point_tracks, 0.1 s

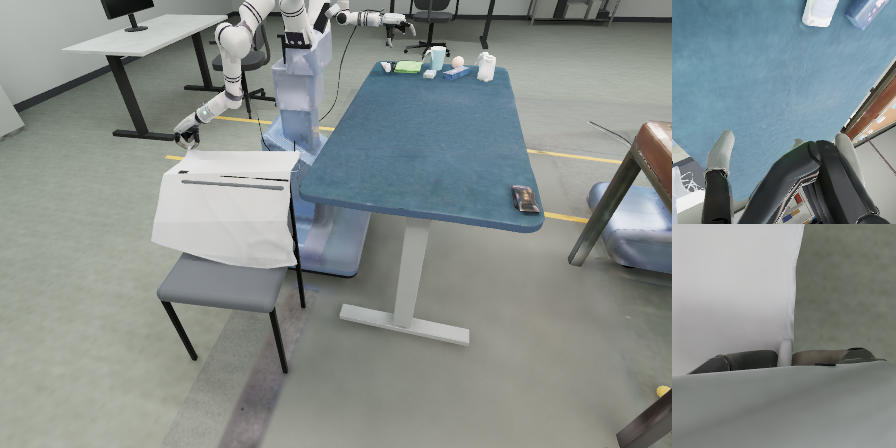R -580 -299 1426, -5 96 27, -99 -9 14, 8, tips -13 99 110, -31 110 139, -28 70 86, -43 79 73, -62 80 69. L 315 -876 1702, 29 96 0, 87 -27 -42, 100, tips 26 66 139, 37 158 147, 33 78 77, 44 84 63, 57 82 49. Camera 601, -2 -77 -64
0: (188.8, 117.9, 1.393)
1: (194.1, 149.4, 1.424)
2: (187.5, 149.0, 1.428)
3: (-0.013, 0.099, 0.110)
4: (-0.031, 0.110, 0.139)
5: (-0.028, 0.070, 0.086)
6: (-0.043, 0.079, 0.073)
7: (-0.062, 0.080, 0.069)
10: (394.7, 16.2, 1.703)
11: (414.1, 34.1, 1.677)
12: (390.3, 46.2, 1.727)
13: (0.026, 0.066, 0.139)
14: (0.037, 0.158, 0.147)
15: (0.033, 0.078, 0.077)
16: (0.044, 0.084, 0.063)
17: (0.057, 0.082, 0.049)

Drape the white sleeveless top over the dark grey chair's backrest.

0: (188.9, 117.8, 1.393)
1: (193.2, 149.3, 1.424)
2: (188.6, 149.0, 1.427)
3: (-0.013, 0.099, 0.111)
